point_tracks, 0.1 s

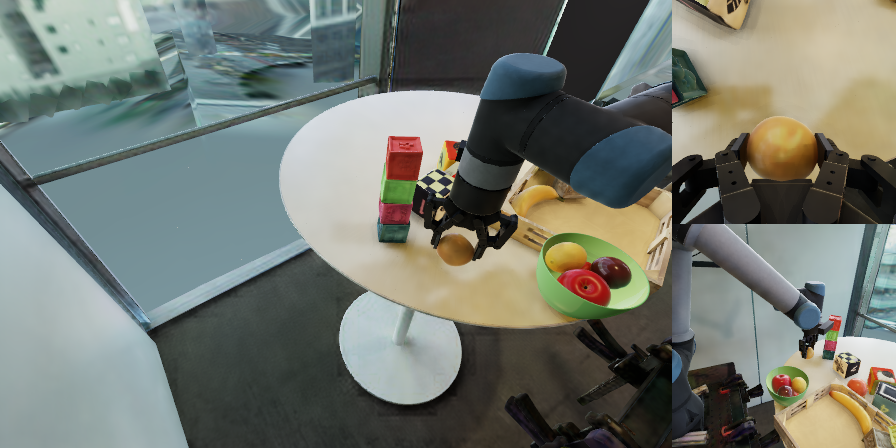R 209 38 564, 0 70 71, 91 29 -29, 56. Camera 507, 0 -70 -72
0: (477.9, 192.9, 0.479)
1: (434.6, 239.4, 0.575)
2: (479.4, 253.0, 0.553)

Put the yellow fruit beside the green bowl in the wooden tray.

0: (526.7, 158.0, 0.464)
1: (485.2, 214.9, 0.554)
2: (508.0, 220.4, 0.545)
